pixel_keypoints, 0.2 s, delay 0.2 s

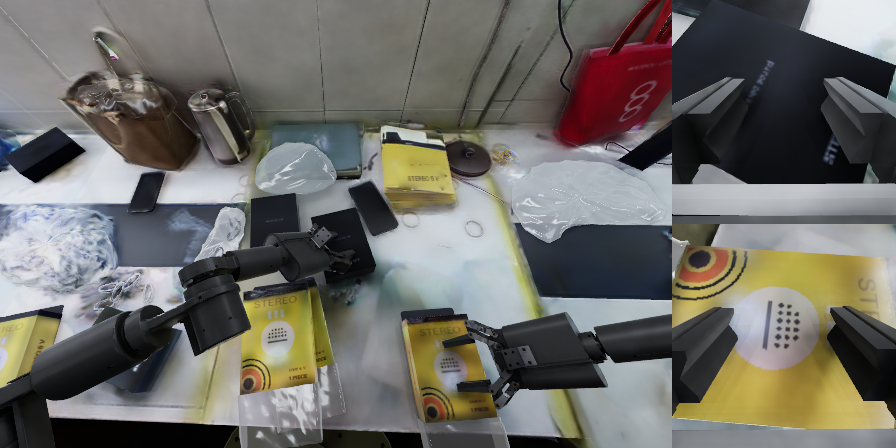R 227 267 494, -66 45 61, -15 -86 48, 59. L 12 52 624, 54 -3 84, 64 66 -39, 50. Camera 635, -3 -49 -87

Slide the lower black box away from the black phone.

R690700502631752499613677504 L476546496515550499499522495
